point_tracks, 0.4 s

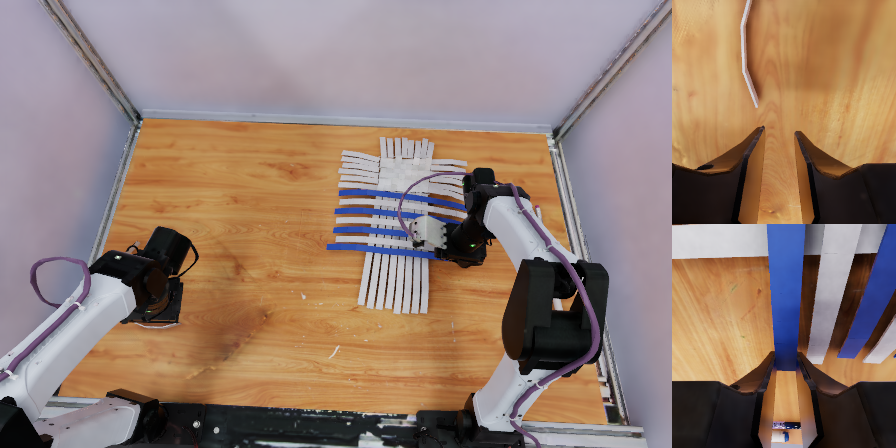R 284 82 873, -14 46 88, 13 -87 48, 14. L -333 171 788, -38 35 86, -4 -93 37, 24. Camera 855, 0 -41 -91
0: (488.0, 237.7, 0.768)
1: (462.3, 267.6, 0.865)
2: (461.9, 253.8, 0.881)
10: (173.5, 296.6, 0.686)
11: (173.7, 297.3, 0.796)
12: (171.2, 319.1, 0.780)

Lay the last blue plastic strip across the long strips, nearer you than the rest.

0: (488.0, 237.8, 0.768)
1: (462.2, 264.7, 0.868)
2: (462.0, 256.6, 0.878)
10: (163.6, 304.8, 0.682)
11: (166.2, 308.9, 0.792)
12: (164.8, 331.0, 0.774)
